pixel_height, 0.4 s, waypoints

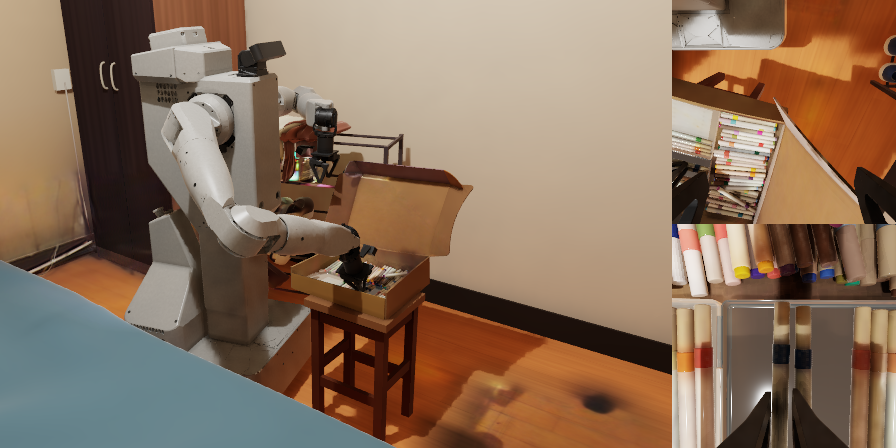R 78 850 1736, 25 92 32, 80 -1 -60, 13. L -42 576 2059, -4 100 -3, 34 4 94, 89. Camera 877, 0 34 94, 100 0 0

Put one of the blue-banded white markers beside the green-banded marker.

R360290020500500501501 L324177301500500500499
